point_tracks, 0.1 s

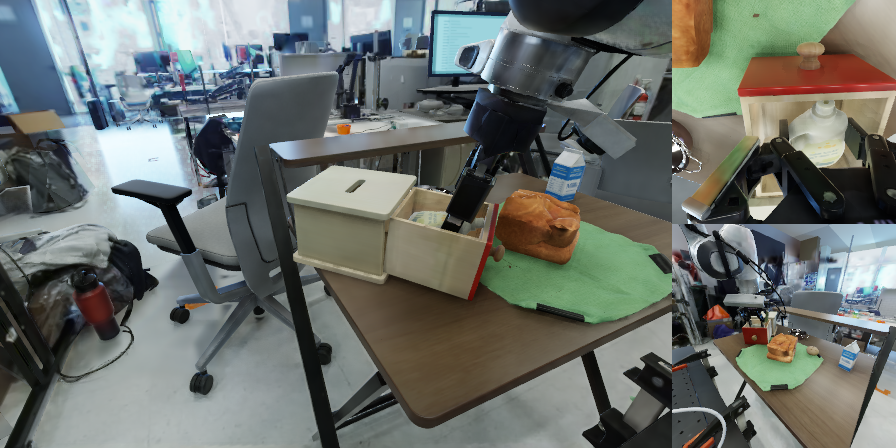R 156 -3 436, -21 81 55, -45 42 -78, 55. Camera 281, -2 -89 -46
0: (496.5, 135.9, 0.370)
1: (457.9, 210.9, 0.465)
2: (448.1, 234.5, 0.406)

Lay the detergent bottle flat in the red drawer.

0: (486.4, 144.5, 0.382)
1: (447.4, 221.4, 0.462)
2: (442.4, 232.3, 0.434)
